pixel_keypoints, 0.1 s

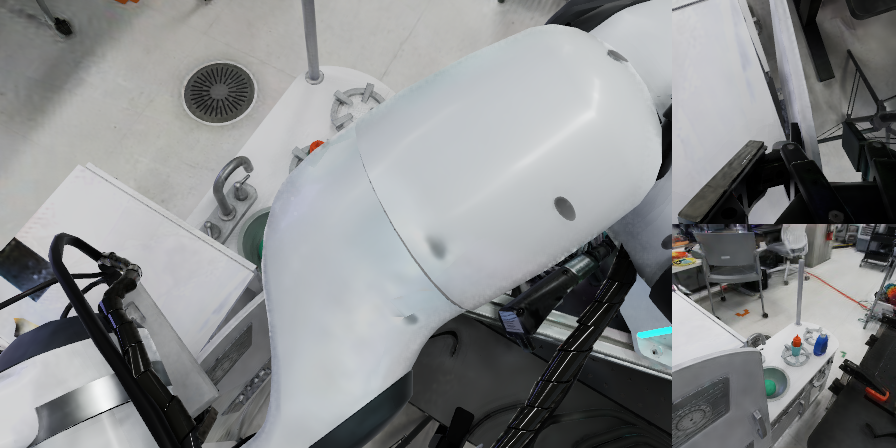R -163 186 646, 29 10 95, 64 72 -27, 37. Camera 1081, 0 -35 -94

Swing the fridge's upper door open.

R314796476374739477391803474
